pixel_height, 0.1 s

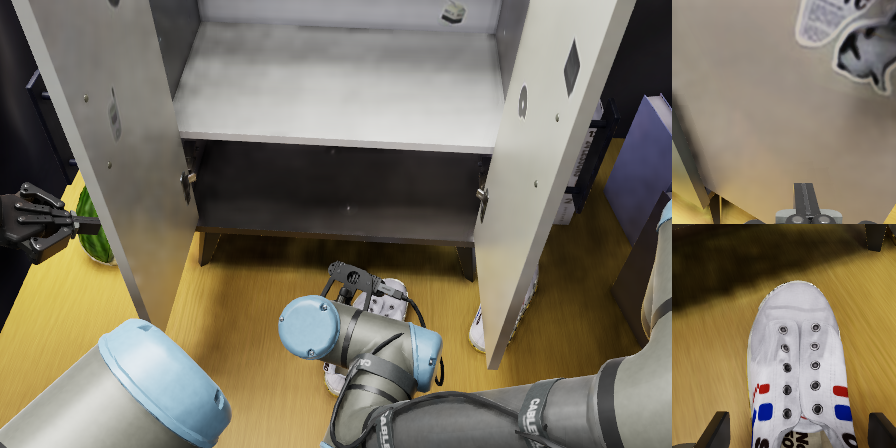R 39 955 595, 25 82 51, 89 0 -45, 87. L -328 691 593, 79 50 35, 40 0 -91, 0. Camera 1039, 0 76 65, 100 0 0

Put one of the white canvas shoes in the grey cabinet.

R363335055500500500501 L090226348500500500499
